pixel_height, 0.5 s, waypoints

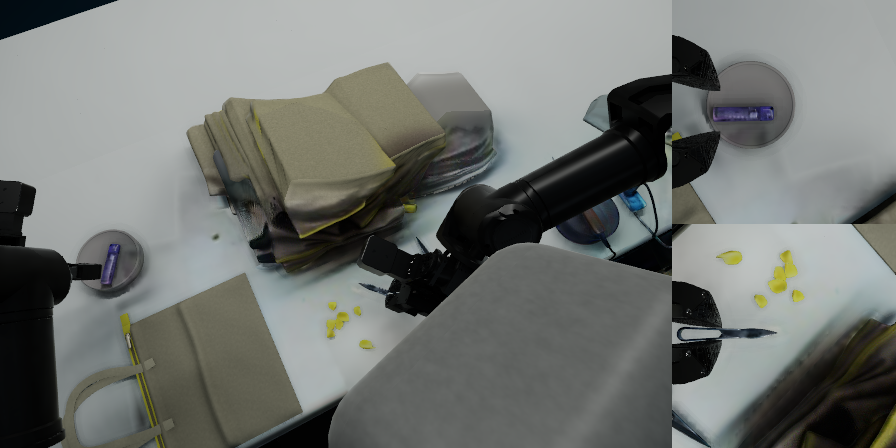R 108 798 144, -24 97 10, 36 -1 93, 12. L -469 753 181, 2 97 26, 100 0 -7, 41. Camera 860, 0 94 34, 100 0 0

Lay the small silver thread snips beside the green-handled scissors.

R478276062500562500488 L085269106500500500501
